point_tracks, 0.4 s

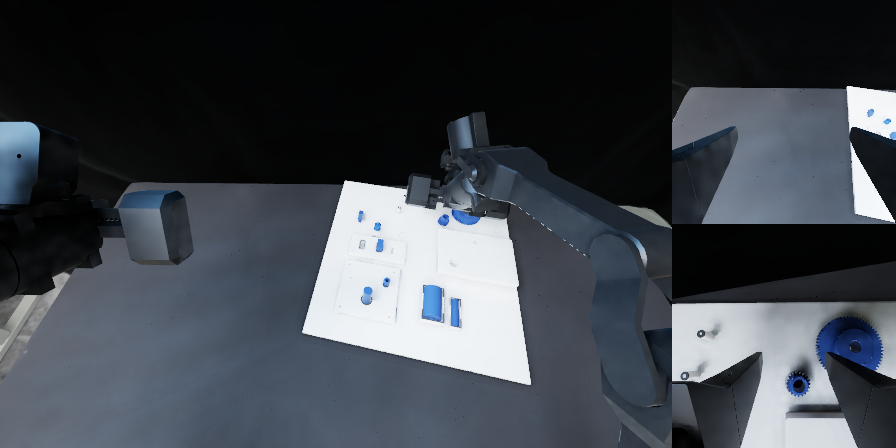R 240 -45 622, 12 10 99, 97 18 -14, 48. L -220 -18 318, 5 -30 95, 100 1 -5, 86. Camera 537, -2 -58 -81
0: (464.5, 191.6, 0.503)
1: (430.7, 200.8, 0.626)
2: (462.8, 206.0, 0.617)
10: (17.5, 249.9, 0.203)
11: (184.1, 208.3, 0.315)
12: (91.7, 207.5, 0.320)

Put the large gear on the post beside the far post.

0: (495.8, 192.3, 0.506)
1: (456.5, 199.7, 0.629)
2: (489.0, 204.4, 0.620)
10: (17.7, 250.0, 0.203)
11: (184.3, 208.6, 0.315)
12: (92.0, 207.6, 0.320)
